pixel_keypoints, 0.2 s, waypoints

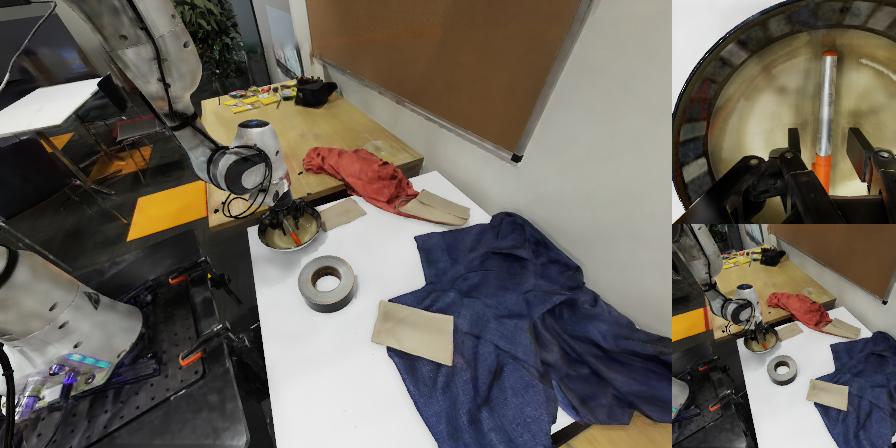R -148 15 800, 10 69 71, 86 -41 29, 39. Camera 603, -10 -70 -71

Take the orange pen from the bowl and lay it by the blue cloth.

R445464503445514501465500504
